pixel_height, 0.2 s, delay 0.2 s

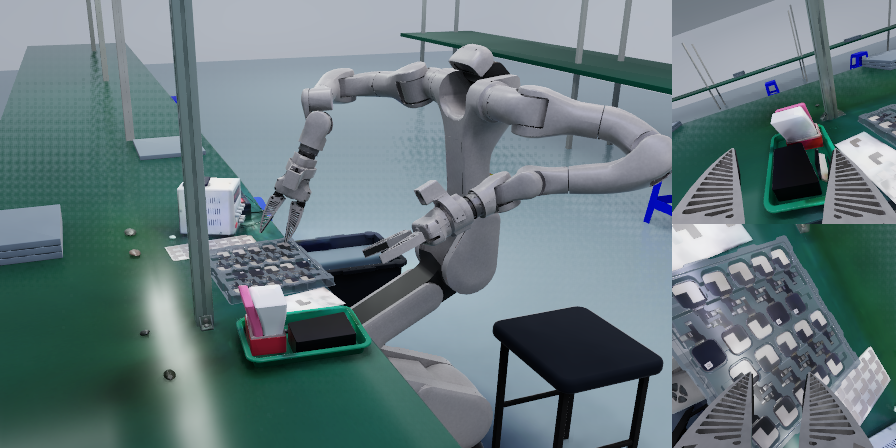R -174 725 1908, -38 91 -16, -92 -35 19, 67. L 88 614 1480, -88 34 -33, -24 29 93, 119. Camera 811, 0 34 94, 100 0 0

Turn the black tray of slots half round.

R260235091520467485499
